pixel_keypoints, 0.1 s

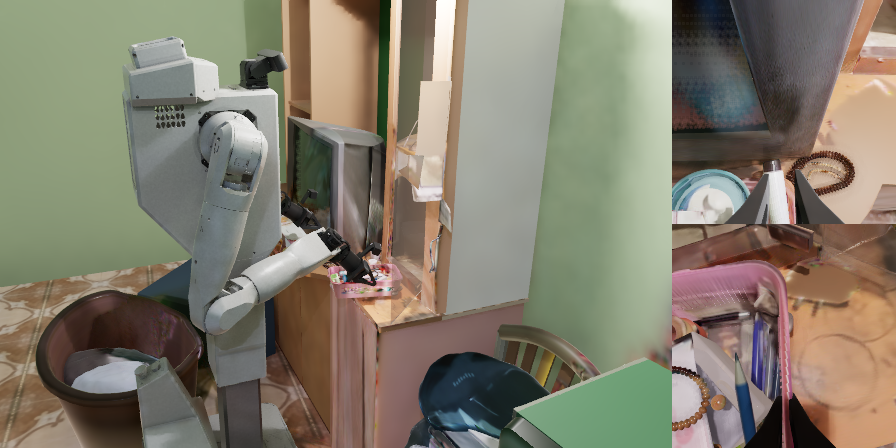R 117 188 1893, 67 64 38, 8 45 -89, 4. L -68 6 2135, 75 44 49, 38 33 -87, 15. Camera 888, 0 -94 -34

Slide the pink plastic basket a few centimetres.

R512555499536588496537591500 L455480500484506498479499502
